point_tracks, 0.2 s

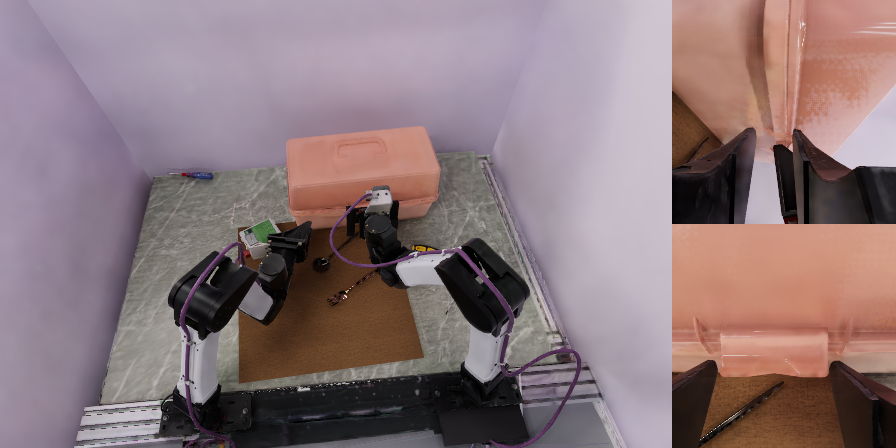R 85 -30 1005, -12 -70 71, 99 -11 6, 79. L -81 12 990, 15 -80 58, -1 -59 -81, 26. Camera 946, -2 -55 -84
0: (375.9, 245.5, 0.920)
1: (349.1, 215.0, 1.002)
2: (385.0, 211.0, 1.008)
10: (296.5, 267.1, 0.921)
11: (305.3, 223.3, 0.972)
12: (306.7, 233.3, 1.009)

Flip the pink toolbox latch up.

0: (376.2, 250.7, 0.934)
1: (350.6, 214.2, 0.997)
2: (386.5, 210.5, 1.002)
10: (296.5, 267.0, 0.921)
11: (305.3, 223.3, 0.972)
12: (306.7, 233.2, 1.009)
